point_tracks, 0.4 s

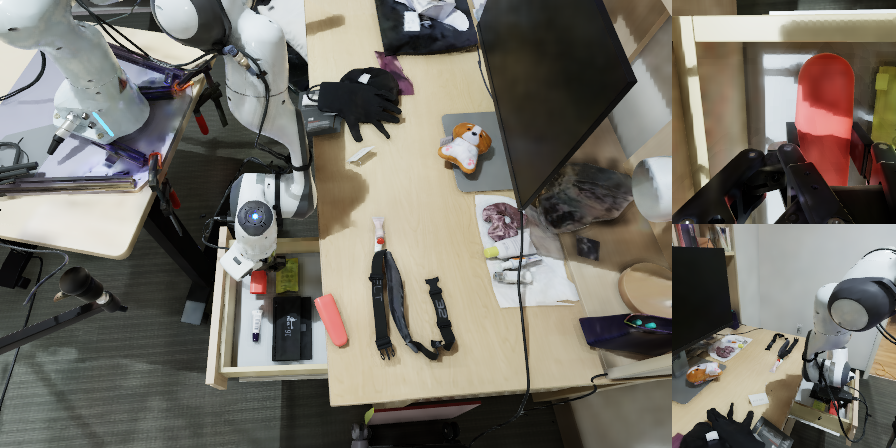R -206 127 1152, -14 40 90, 99 3 14, 39. Camera 919, 0 -45 -89
0: (257.8, 256.3, 1.043)
1: (247.8, 271.2, 1.148)
2: (270.0, 271.5, 1.156)

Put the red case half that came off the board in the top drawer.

0: (257.5, 264.4, 1.055)
1: (254.5, 280.7, 1.159)
2: (262.1, 280.8, 1.162)
